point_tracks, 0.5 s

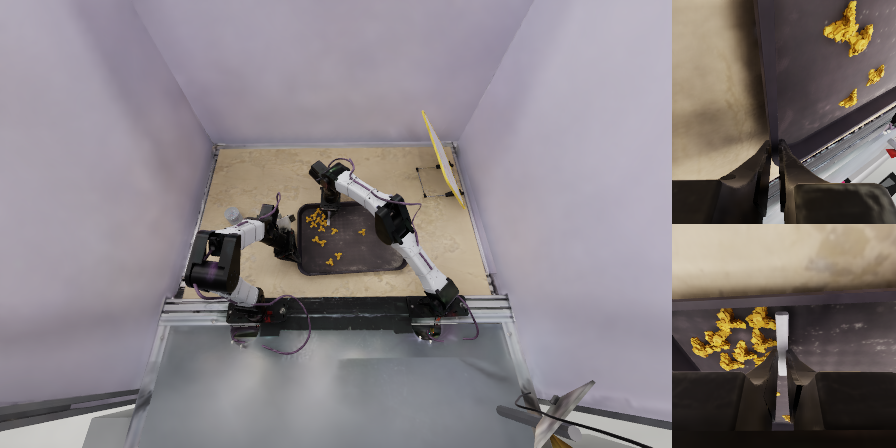R -28 -38 1073, -8 35 93, 100 6 6, 8. L -142 128 989, 52 37 77, 85 -29 -44, 8. Camera 962, 0 -45 -89
0: (330.8, 202.0, 0.961)
1: (325.6, 214.5, 1.072)
2: (332.5, 214.9, 1.074)
10: (275.2, 249.0, 0.897)
11: (300.7, 257.6, 0.983)
12: (294.9, 259.3, 0.995)

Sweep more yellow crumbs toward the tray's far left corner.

0: (360.7, 206.3, 0.892)
1: (352.5, 216.4, 1.006)
2: (357.7, 217.3, 1.007)
10: (275.2, 248.9, 0.897)
11: (299.9, 257.8, 0.985)
12: (295.7, 259.1, 0.993)
